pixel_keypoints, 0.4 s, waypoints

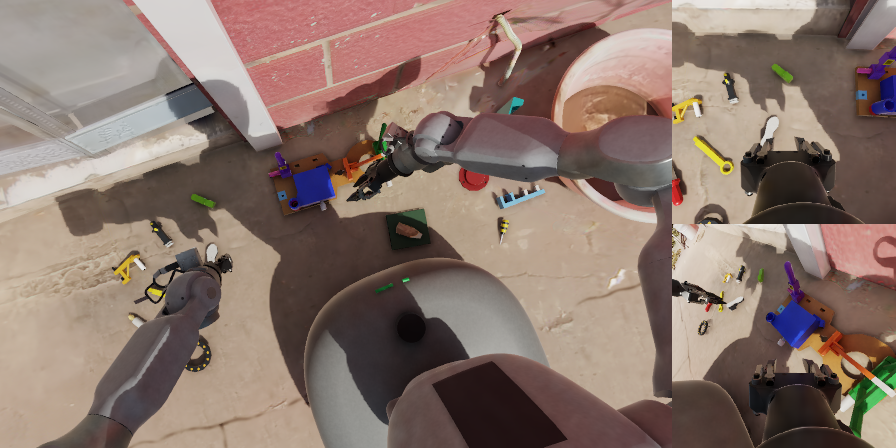R 44 -82 1053, -56 32 77, 35 -75 56, 50. L -304 93 1055, -12 -15 98, 92 -38 6, 38. Camera 1142, 0 -5 -100

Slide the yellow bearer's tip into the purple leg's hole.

R545408501516455509520417501 L358591500372565500356584499
